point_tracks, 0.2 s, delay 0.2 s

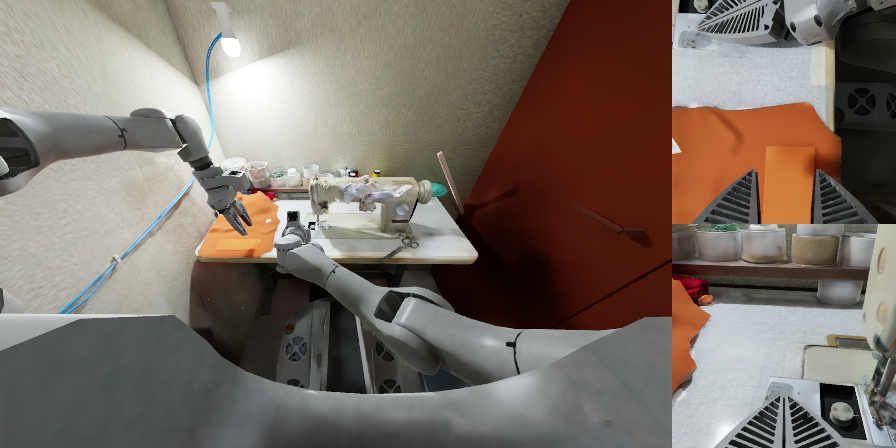R -158 11 827, -9 -20 98, 99 -6 8, 0. L -333 13 696, 21 76 62, 3 63 -78, 45. Base. Camera 544, 0 -78 -63
0: (297.1, 233.2, 0.710)
1: (297.8, 226.6, 0.826)
2: (302.4, 226.3, 0.827)
10: (227.6, 200.4, 0.622)
11: (242.9, 233.3, 0.671)
12: (249.0, 222.0, 0.721)
base: (0.000, 0.000, 0.000)

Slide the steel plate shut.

0: (299.9, 233.6, 0.709)
1: (300.2, 227.0, 0.826)
2: (304.8, 226.8, 0.827)
10: (227.7, 200.4, 0.622)
11: (243.0, 233.2, 0.671)
12: (248.9, 222.1, 0.721)
